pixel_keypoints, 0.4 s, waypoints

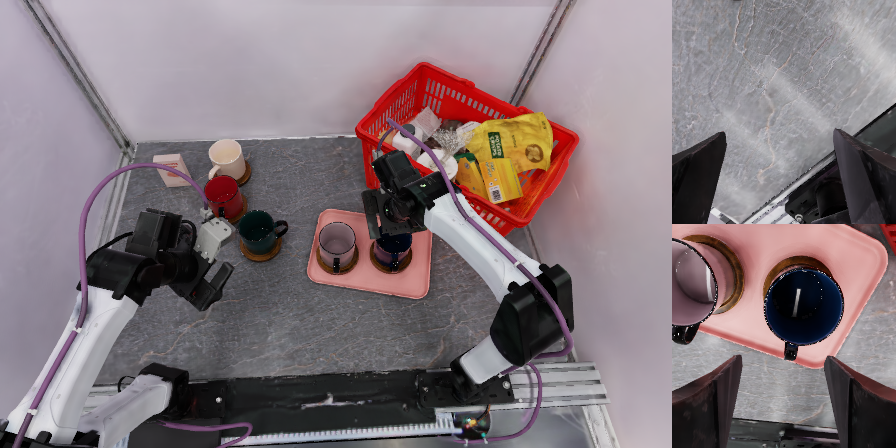R 121 12 913, -9 9 99, 98 -18 11, 68. L -265 112 828, 29 7 95, 76 59 -28, 84. Camera 967, 1 -51 -86

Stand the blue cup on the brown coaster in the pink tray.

R626545438580554446627542447 L328589500387609499351559501
